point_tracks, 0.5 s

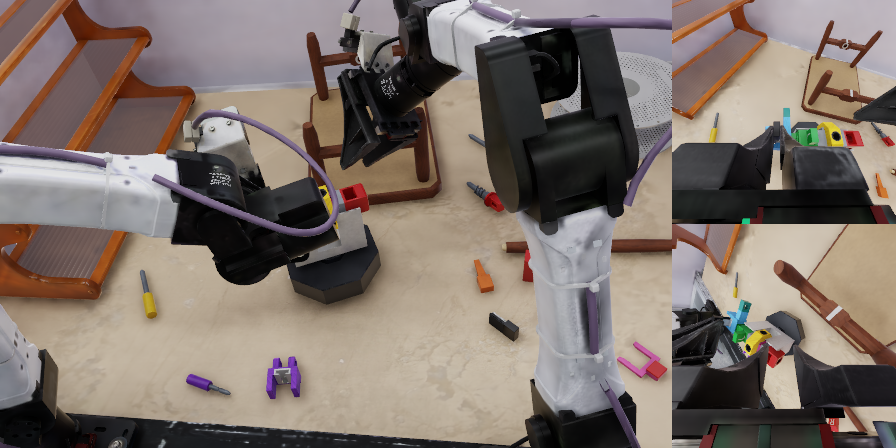R 28 -93 832, -61 39 69, 70 -14 70, 39. L -116 -25 783, -19 -46 87, 95 -31 4, 10. Camera 701, -16 -67 -73
0: (418.9, 109.3, 0.749)
1: (341.5, 156.6, 0.812)
2: (371.1, 154.0, 0.853)
10: (251.5, 251.9, 0.679)
11: (256.1, 200.9, 0.784)
12: (234.0, 208.1, 0.783)

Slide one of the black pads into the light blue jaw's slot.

0: (418.9, 109.3, 0.749)
1: (341.3, 156.6, 0.812)
2: (371.1, 154.1, 0.853)
10: (253.7, 255.2, 0.681)
11: (253.9, 205.4, 0.786)
12: (239.0, 210.4, 0.785)
